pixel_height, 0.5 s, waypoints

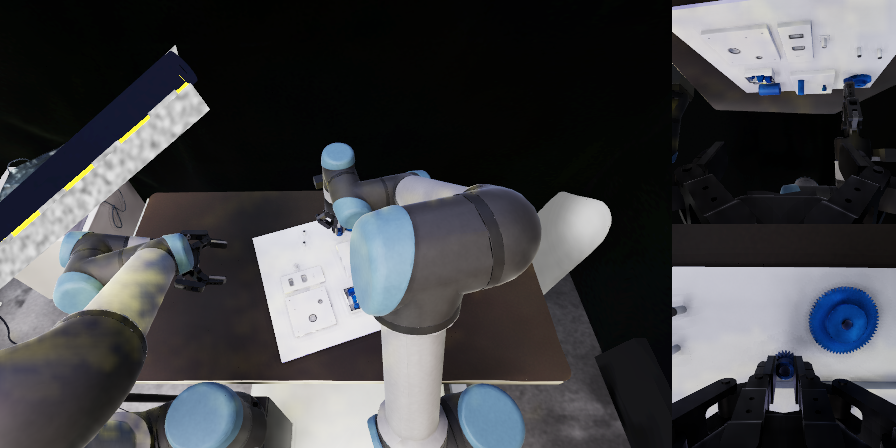R -1 876 600, 0 100 0, 95 -1 31, 14. L -267 734 409, 90 42 13, -15 0 99, 85. Camera 934, -1 82 57, 100 1 0

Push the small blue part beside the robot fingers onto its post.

R303223064500500500487 L224262201500500500501
